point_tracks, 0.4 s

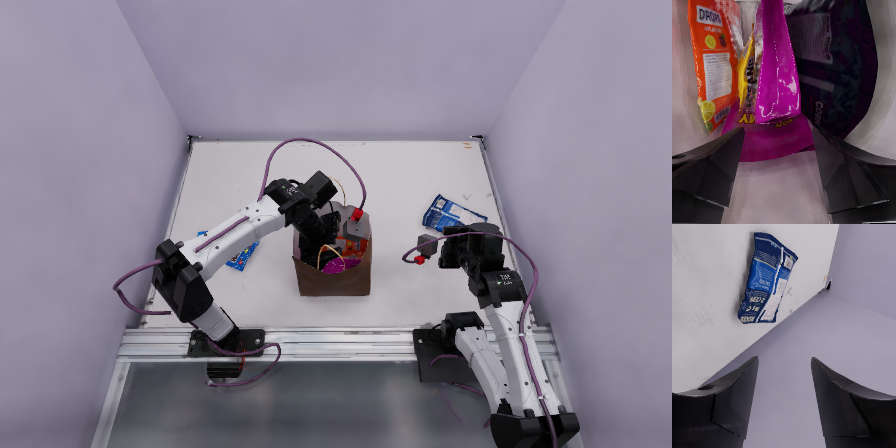R 340 35 865, -1 -34 94, 0 -94 -34, 55. L -40 78 856, 43 54 72, 0 80 -60, 73. Camera 969, 1 -49 -87
0: (486.2, 257.7, 0.752)
1: (464.4, 250.6, 0.878)
2: (468.4, 223.9, 0.852)
10: (296.6, 229.3, 0.769)
11: (320.1, 269.9, 0.828)
12: (320.9, 239.2, 0.884)

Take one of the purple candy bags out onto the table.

0: (486.2, 257.8, 0.752)
1: (464.3, 250.7, 0.878)
2: (468.5, 223.9, 0.852)
10: (300.8, 237.9, 0.803)
11: (322.9, 275.7, 0.864)
12: (322.6, 245.7, 0.919)
